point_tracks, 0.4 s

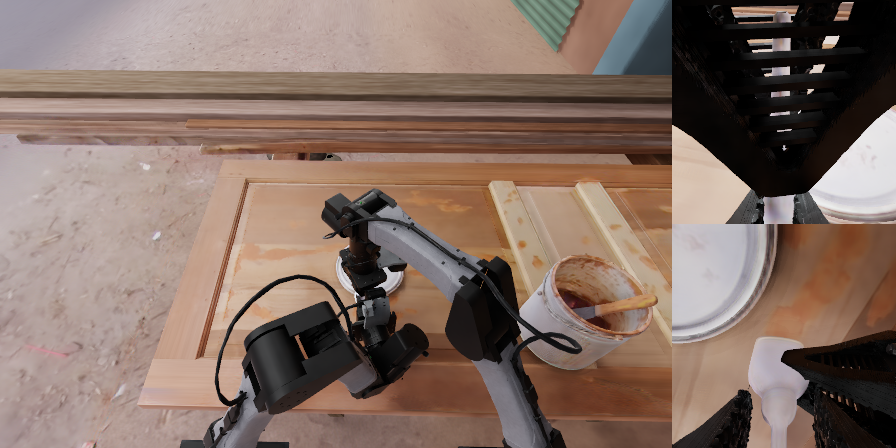R 56 142 801, 1 67 74, 40 68 -62, 33. L 59 172 823, -24 -62 74, 97 -18 17, 12. Camera 809, 0 -65 -76
0: (363.1, 254.8, 0.712)
1: (355.7, 277.7, 0.817)
2: (366.2, 296.1, 0.785)
10: (378.4, 342.9, 0.734)
11: (367.9, 296.5, 0.826)
12: (354.6, 299.4, 0.821)

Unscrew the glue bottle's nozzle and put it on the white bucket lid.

0: (363.5, 254.4, 0.711)
1: (358.9, 282.5, 0.807)
2: (362.8, 289.5, 0.795)
10: (378.6, 343.1, 0.734)
11: (365.5, 297.2, 0.825)
12: (357.3, 299.0, 0.822)
